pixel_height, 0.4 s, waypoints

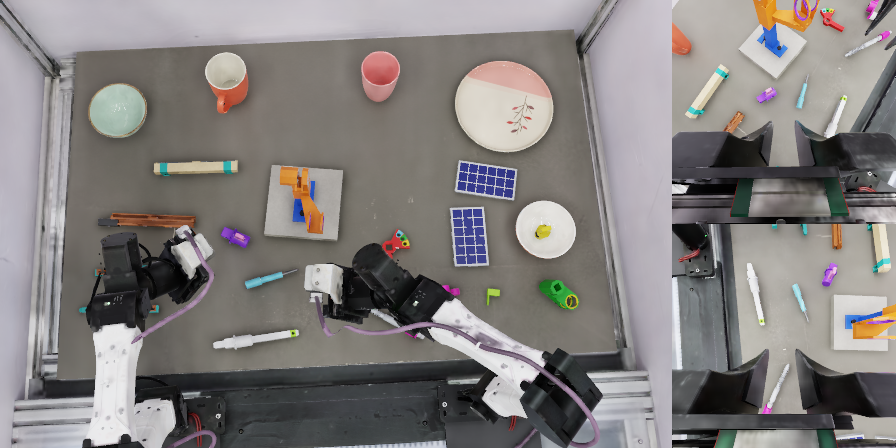R -14 1310 209, -77 63 6, 6 -2 100, 40. L -247 1291 265, 65 60 46, 57 1 -82, 34. Camera 1441, 0 97 26, 100 0 0

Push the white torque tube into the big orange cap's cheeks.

R275330062501476497499 L178250229504476489501
